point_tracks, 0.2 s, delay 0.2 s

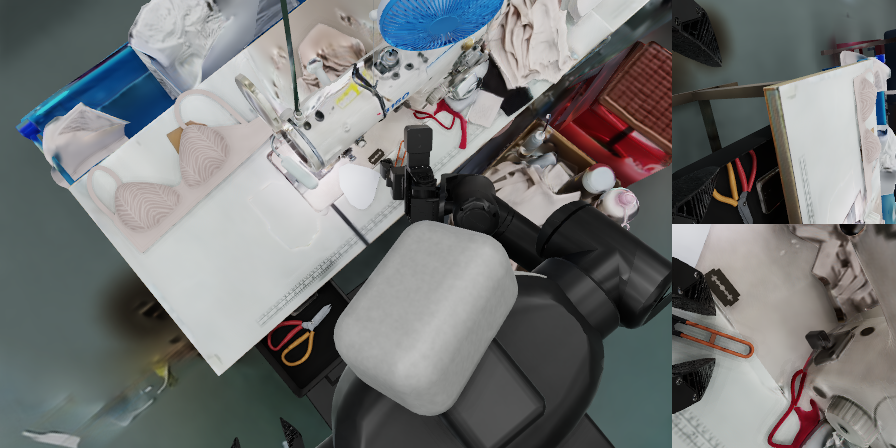R 144 -141 1106, -4 -43 90, 100 -6 2, 42. L -157 404 994, -34 -69 63, 92 -39 7, 91. Camera 1075, 0 -17 -99
0: (409.6, 179.4, 0.997)
1: (386.4, 161.7, 1.105)
2: (413.8, 160.1, 1.106)
10: (273.8, 486.4, 0.918)
11: (283.5, 413.4, 0.997)
12: (232.4, 436.5, 0.990)

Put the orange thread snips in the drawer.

0: (409.7, 179.1, 0.996)
1: (395.1, 160.7, 1.104)
2: (405.6, 160.1, 1.104)
10: (273.7, 486.4, 0.918)
11: (283.4, 413.4, 0.997)
12: (232.5, 436.5, 0.990)
